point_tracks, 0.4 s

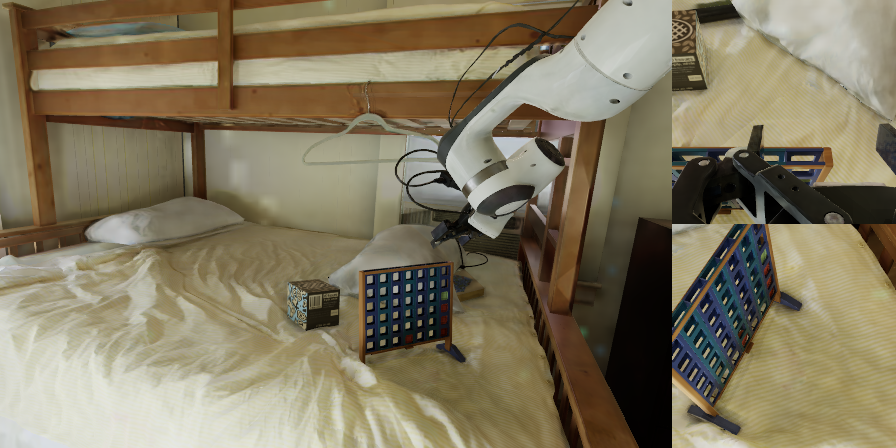R 279 50 935, -29 53 80, 92 -7 38, 82. Camera 609, 4 -98 -20
0: (475.6, 218.3, 0.839)
1: (430.4, 245.9, 0.915)
2: (463.3, 242.3, 0.954)

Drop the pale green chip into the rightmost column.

0: (485.7, 201.7, 0.804)
1: (436.2, 231.5, 0.878)
2: (472.1, 229.2, 0.920)
